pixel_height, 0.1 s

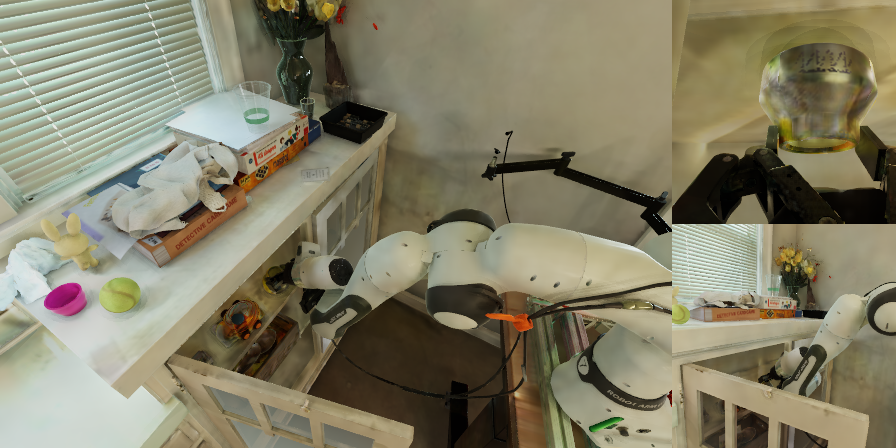R -197 865 666, -62 63 47, -60 1 -80, 61. Camera 932, 0 69 72, 100 0 0

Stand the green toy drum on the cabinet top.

R278275077498499499460
